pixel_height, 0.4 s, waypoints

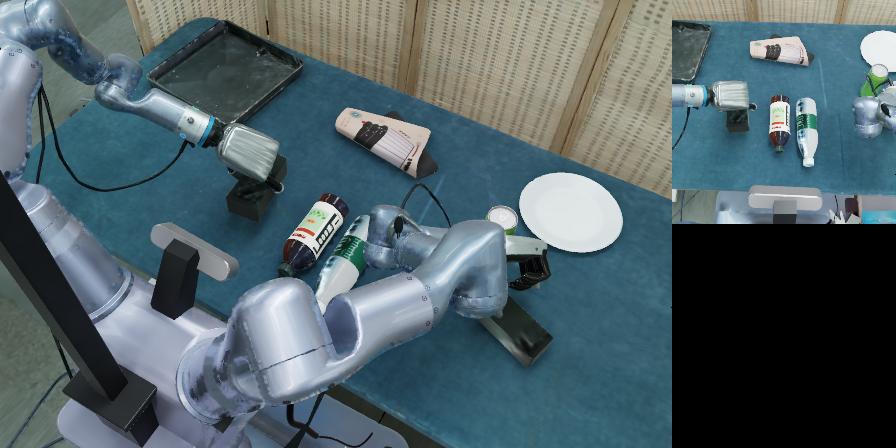R 310 963 571, 2 97 -25, 79 14 60, 90, tips -39 80 128, -45 156 133, -49 80 93, -60 80 76, -71 82 58. L -148 967 835, 0 100 1, 91 1 -41, 57, tips 19 80 131, 36 130 152, 41 67 105, 50 71 82, 65 73 70. Camera 1060, 0 80 60, 100 0 0

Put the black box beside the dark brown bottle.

R517299097500500500506t500500500i500500500 L270209042499510500482t500500500i500500500
